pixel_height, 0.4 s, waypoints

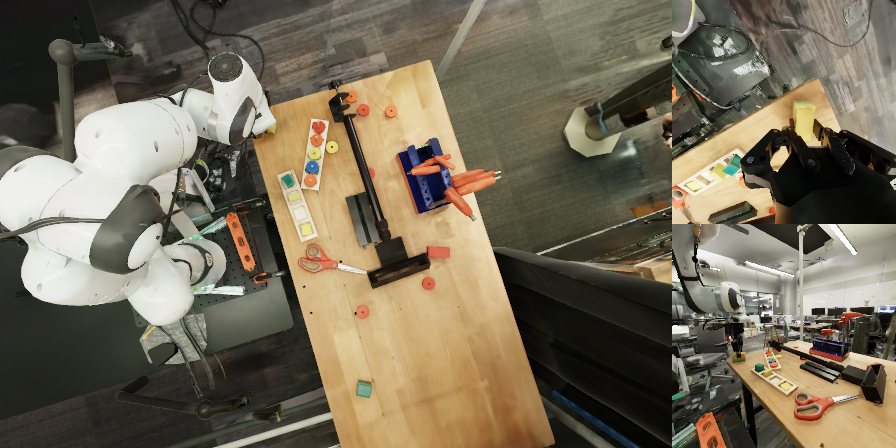R -215 1034 358, 1 100 0, 25 0 97, 31. Camera 1072, 0 100 6, 100 1 0

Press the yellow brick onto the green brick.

R264125037500500501522
